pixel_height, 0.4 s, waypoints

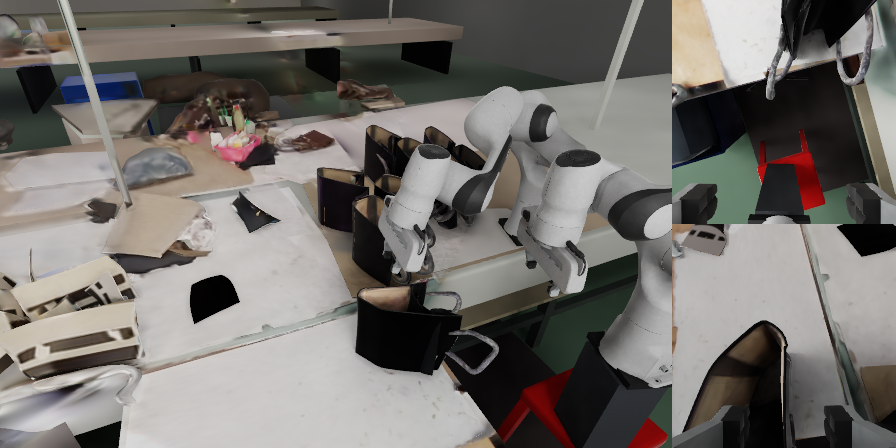R 134 588 778, -25 96 -8, -21 2 98, 45. L 454 566 693, 4 100 2, -10 -2 99, 78. Camera 867, 0 53 85, 100 0 0

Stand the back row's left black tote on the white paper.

R398255289499500496499
